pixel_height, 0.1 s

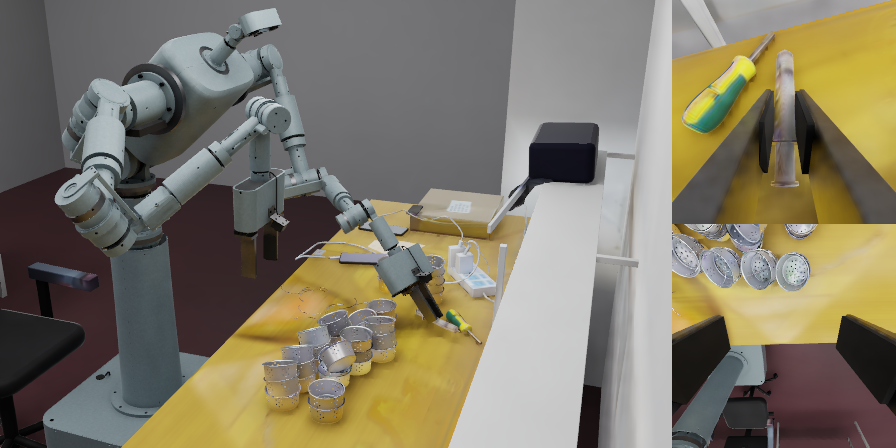R -152 590 1393, -3 100 1, -35 0 -94, 88. L 237 841 1653, 51 75 -42, -64 0 -77, 16. Camera 887, 0 34 94, 100 0 0

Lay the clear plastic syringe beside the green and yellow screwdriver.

R260263295 L437320037500499500485
